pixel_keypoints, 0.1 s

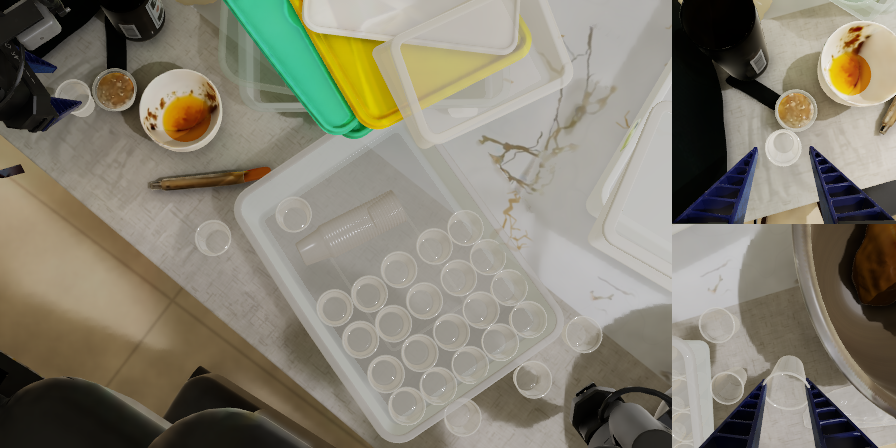R 302 225 853, 22 -2 98, 59 80 -12, 40. L -331 -167 920, 38 -14 91, 59 80 -12, 53. Camera 965, 0 -15 -99

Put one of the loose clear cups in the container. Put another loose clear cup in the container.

R782849500751769500783830500 L155294513250334511215260512
